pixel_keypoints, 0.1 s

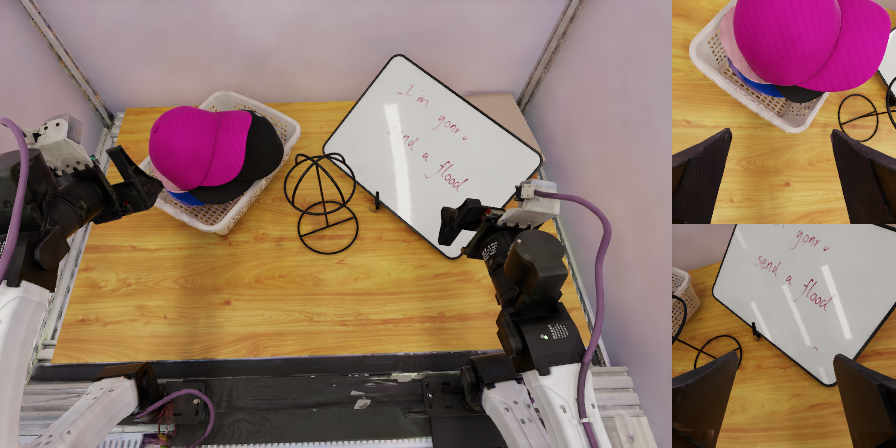R 233 -14 698, -5 -74 67, 97 13 22, 85. L -342 -59 682, 11 -52 84, 95 -19 -24, 85. Camera 847, -1 -49 -87

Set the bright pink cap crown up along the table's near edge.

L243451509317392501270417514
